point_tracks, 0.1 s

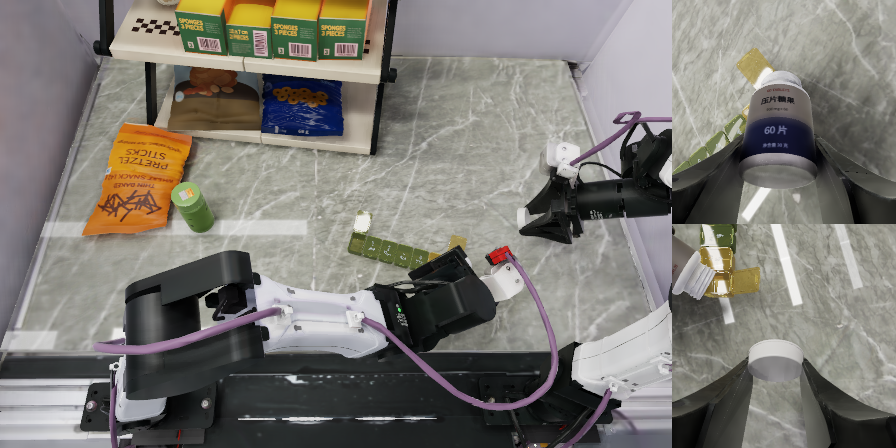R 322 -9 729, -80 7 60, 25 -86 44, 38. L 188 90 716, 56 -33 76, 57 82 -6, 50. Camera 755, 2 -45 -89
0: (609.4, 212.1, 0.657)
1: (525.0, 233.3, 0.716)
2: (526.9, 204.1, 0.742)
10: (419.4, 313.7, 0.625)
11: (461.7, 295.6, 0.713)
12: (437.1, 260.8, 0.718)

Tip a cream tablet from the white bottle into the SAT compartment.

0: (609.3, 211.9, 0.657)
1: (525.5, 223.4, 0.724)
2: (526.1, 213.3, 0.733)
10: (416.7, 312.5, 0.622)
11: (449.1, 284.8, 0.716)
12: (439.5, 270.7, 0.717)
